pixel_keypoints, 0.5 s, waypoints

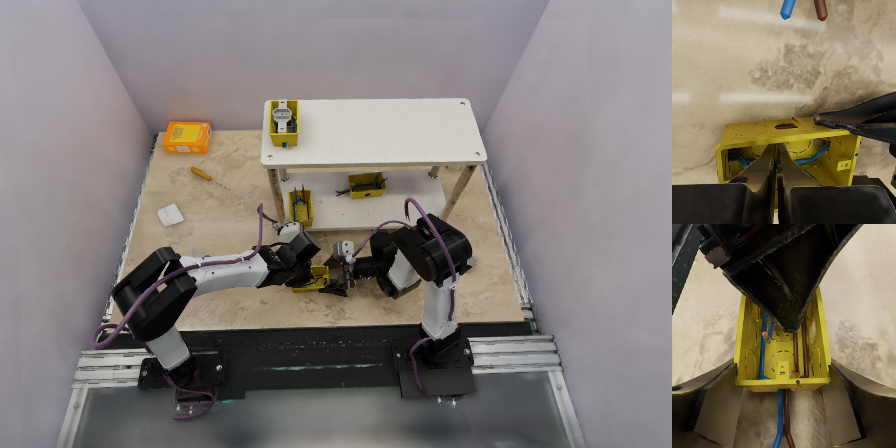R -37 148 1014, -98 14 11, -6 -85 52, 60. L -82 140 1017, 17 2 99, 96 -24 -16, 0. Camera 983, 3 -50 -87

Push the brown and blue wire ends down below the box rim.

R530573499486592509486571488 L447571472472579464465582467
